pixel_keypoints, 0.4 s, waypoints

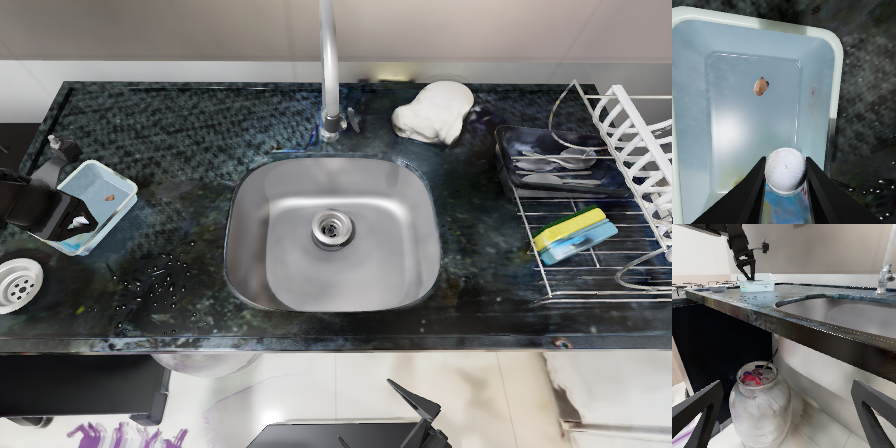R 48 269 494, -71 -63 31, 71 -62 33, 99. L -412 -4 565, 9 24 97, 91 37 -18, 30. Camera 553, 1 -46 -89

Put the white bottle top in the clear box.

R601877500503836498562732501 L191475551264508546254500536
